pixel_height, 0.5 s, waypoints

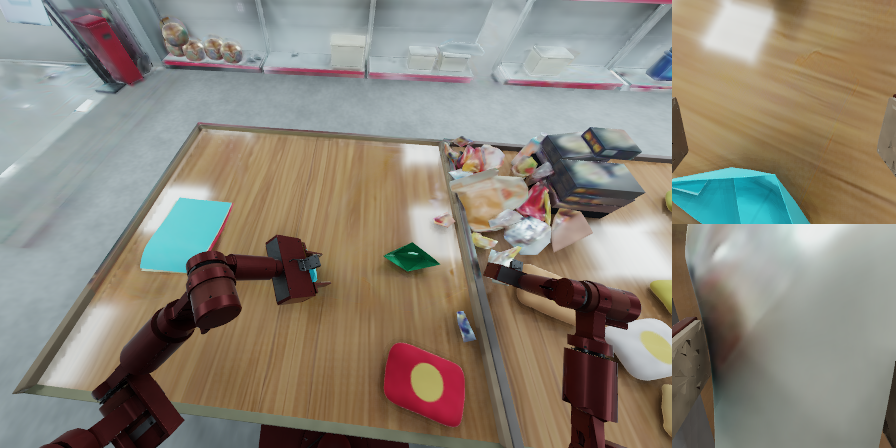R 531 696 246, 23 87 44, 91 -4 -41, 52. L -34 564 212, 60 75 27, 30 9 -95, 70. Base. Head 0 58. Camera 744, 1 85 53, 100 -1 0

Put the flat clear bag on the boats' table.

R518251194500466500498 L320270180500500500498 B500500500
